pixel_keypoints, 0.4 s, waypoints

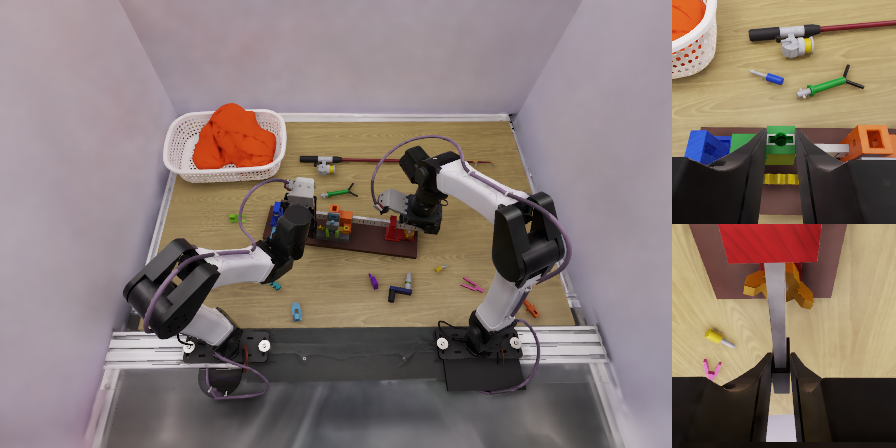R 245 10 986, -3 49 87, 14 -86 49, 14. L -79 -51 971, 12 -71 69, 99 11 -5, 24. Camera 938, 1 -49 -87

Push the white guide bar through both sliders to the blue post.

R599468501586511503586498499 L460523500473473499466471498
